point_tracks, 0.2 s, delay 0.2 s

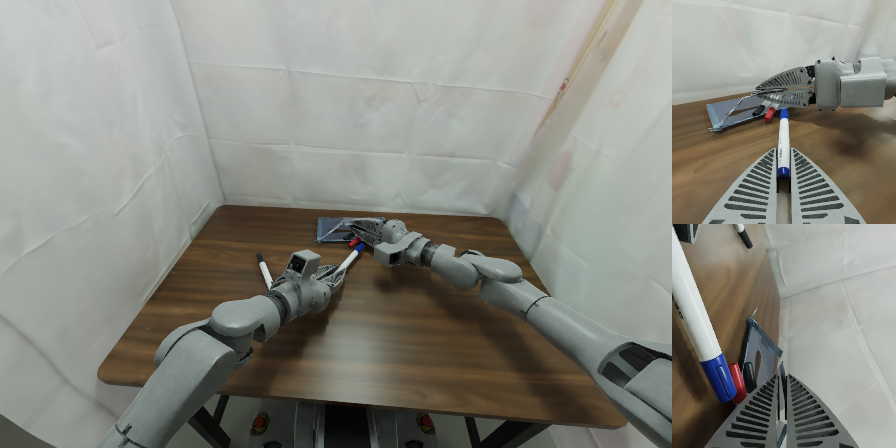R 56 2 818, -69 -30 66, 1 -91 -41, 8. L 6 123 705, 49 -13 86, 84 33 -43, 15. Base. Camera 567, 0 -78 -62
0: (387.0, 237.9, 0.739)
1: (354.4, 228.9, 0.823)
2: (354.7, 220.4, 0.812)
10: (312.1, 286.5, 0.601)
11: (343.8, 274.0, 0.697)
12: (332.5, 268.6, 0.712)
base: (0.000, 0.000, 0.000)

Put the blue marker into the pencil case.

0: (387.0, 237.8, 0.739)
1: (354.4, 227.9, 0.822)
2: (354.7, 221.2, 0.813)
10: (321.0, 269.9, 0.646)
11: (349.2, 261.2, 0.742)
12: (343.3, 258.1, 0.752)
